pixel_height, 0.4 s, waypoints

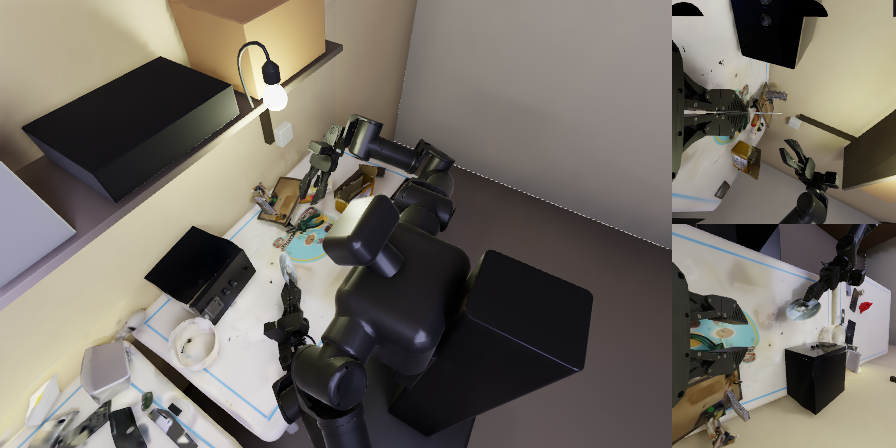R -100 885 779, -40 78 -49, -81 -5 58, 39. L -150 977 496, -14 8 99, 91 -38 16, 1. Camera 1123, 0 80 60, 100 0 0

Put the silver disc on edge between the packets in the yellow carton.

R310200258504468493499 L299257168495529527499
